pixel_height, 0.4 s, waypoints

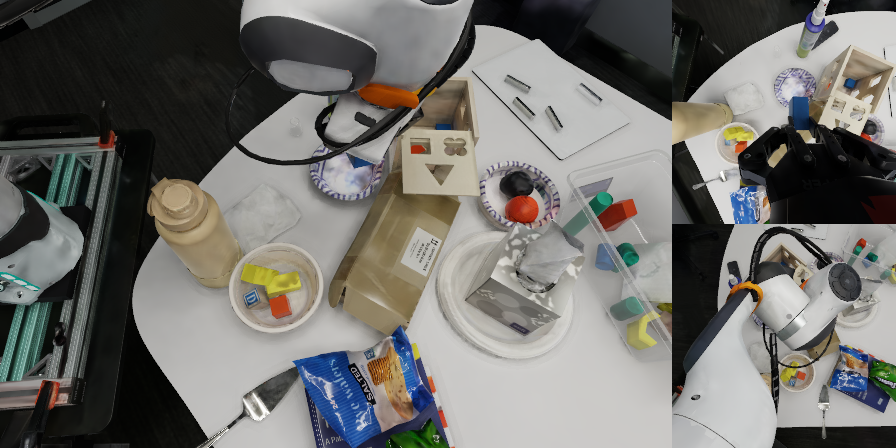R 40 508 381, -7 96 27, 94 -2 33, 30. Camera 739, 0 89 45, 100 0 0

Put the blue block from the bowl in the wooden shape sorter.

R436079229476473491481
